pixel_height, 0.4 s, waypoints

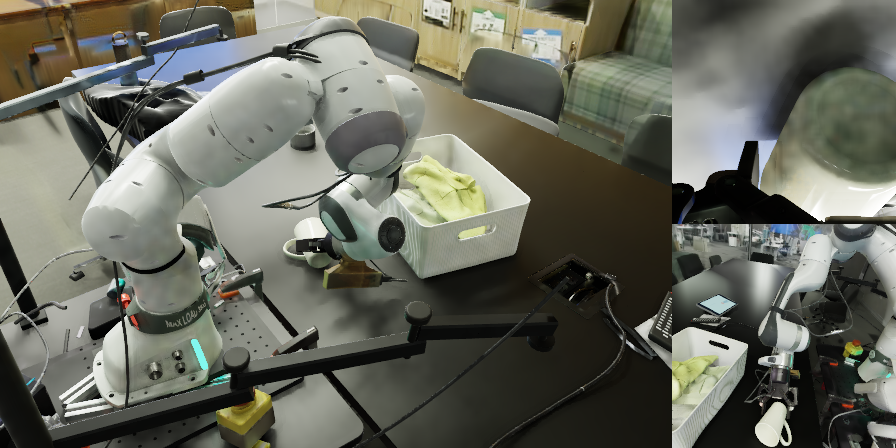R -50 842 1084, -45 61 65, -89 -28 -35, 89. Camera 879, 0 58 82, 100 0 0

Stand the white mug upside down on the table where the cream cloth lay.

R316249038499499499500
